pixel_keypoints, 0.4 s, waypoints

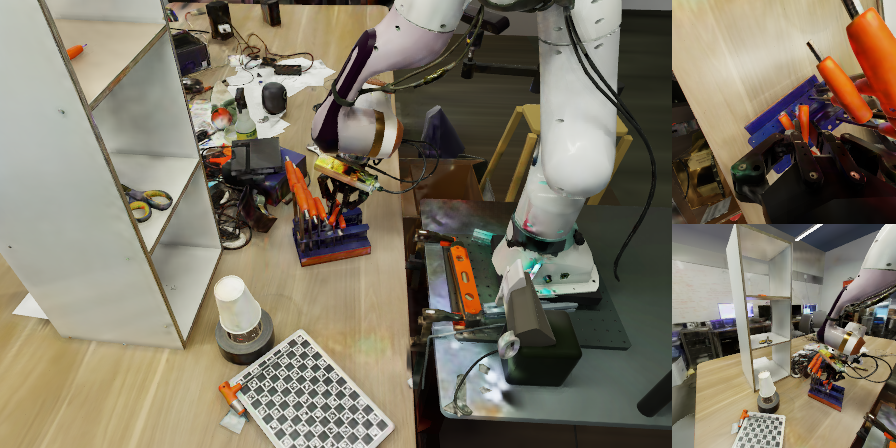R 0 -31 1182, -24 78 58, -91 -39 15, 13. Camera 943, 0 -72 -70

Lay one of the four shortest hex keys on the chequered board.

R515410479507474480499470479
